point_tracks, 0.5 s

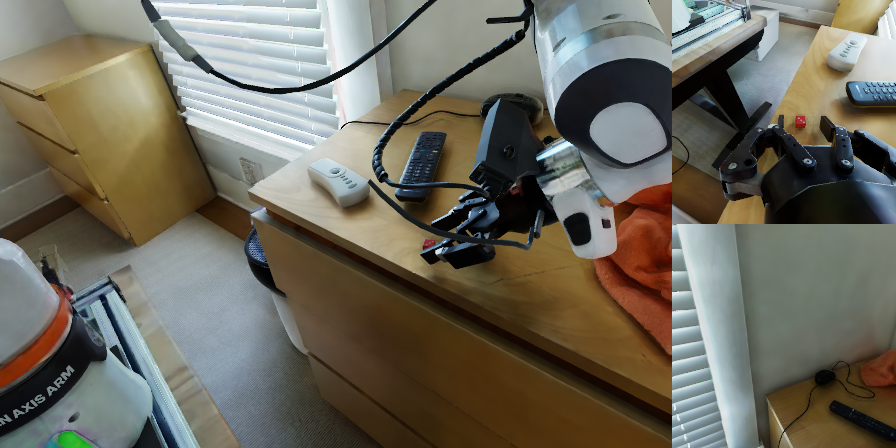R 134 23 607, -62 39 68, 37 -63 69, 59. Camera 435, -17 -77 -62
0: (514.2, 204.0, 0.525)
1: (428.8, 260.9, 0.580)
2: (441.3, 222.8, 0.634)

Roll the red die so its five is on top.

0: (514.0, 204.9, 0.525)
1: (431.8, 251.2, 0.594)
2: (438.0, 232.5, 0.620)
